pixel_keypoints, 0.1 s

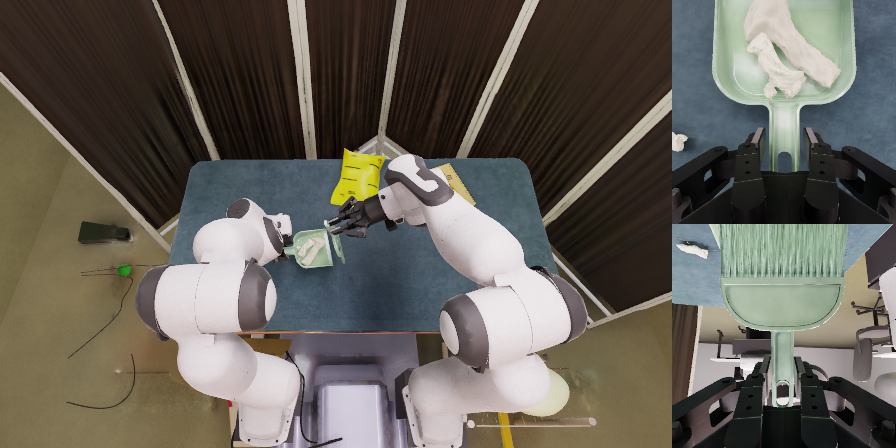R -2 6 1082, -87 37 32, 20 87 -45, 20. L -177 92 1266, 24 40 88, 18 88 -45, 35. Camera 1247, -1 -47 -88

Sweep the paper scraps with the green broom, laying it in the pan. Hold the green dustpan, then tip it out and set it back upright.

R521464524484480520485489528 L420507510435534514435526502
